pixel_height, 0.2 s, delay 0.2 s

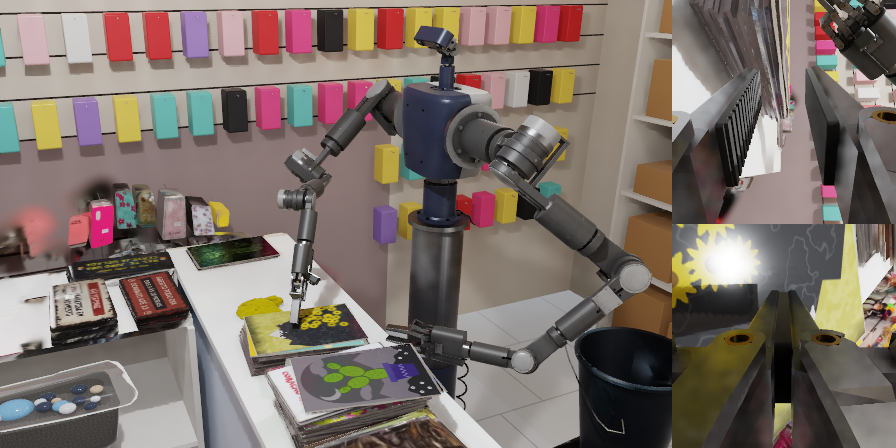R -109 826 1540, -12 76 -64, -13 -65 -75, 0. L 146 852 1506, -89 3 45, -3 -100 1, 24. Camera 922, 0 34 94, 100 0 0

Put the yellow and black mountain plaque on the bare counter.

R296323081500500500501 L375325072501500501502
